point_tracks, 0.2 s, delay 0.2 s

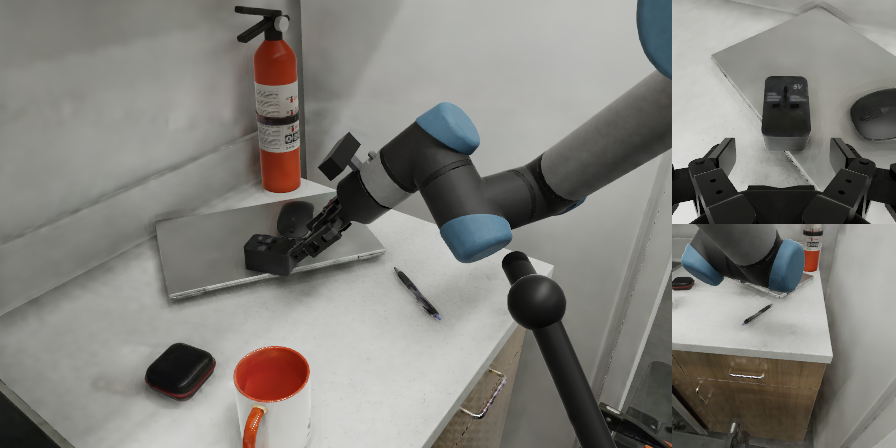R -46 24 867, -67 50 54, 29 -49 82, 75. Camera 549, 0 -86 -51
0: (360.5, 198.5, 0.802)
1: (294.8, 256.9, 0.828)
2: (315.4, 224.6, 0.906)

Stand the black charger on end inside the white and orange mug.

0: (360.5, 200.2, 0.803)
1: (294.9, 258.4, 0.829)
2: (315.4, 226.2, 0.907)
